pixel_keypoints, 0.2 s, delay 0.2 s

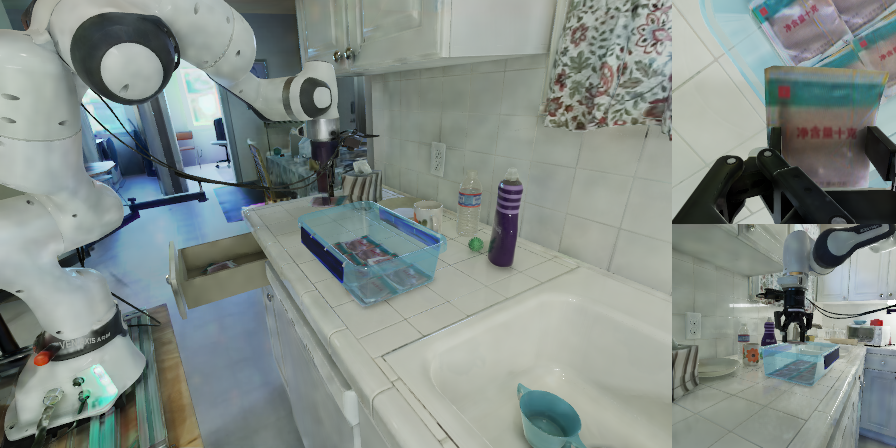R -21 -71 926, 7 92 38, -14 39 -91, 64. Camera 438, -7 -92 -38

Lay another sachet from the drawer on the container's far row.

R508400446508462442515473447
